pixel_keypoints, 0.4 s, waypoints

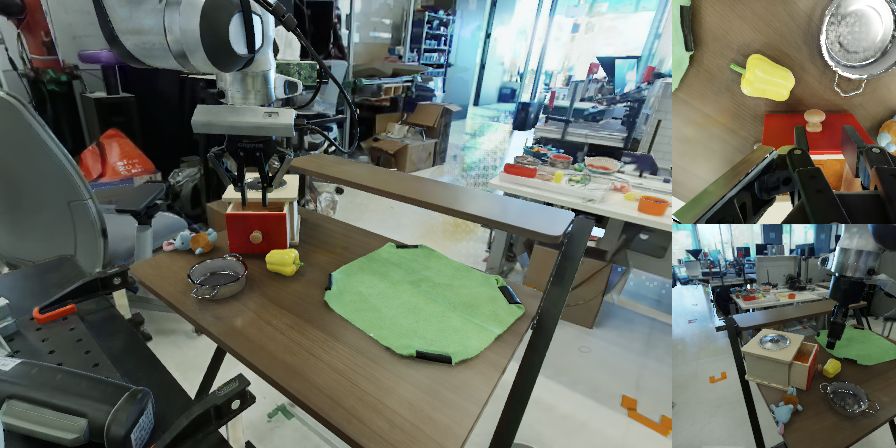R -143 -45 668, -5 85 52, -100 -1 -7, 31. Camera 379, 3 -91 -41

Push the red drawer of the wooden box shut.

R410412486422503500411503504
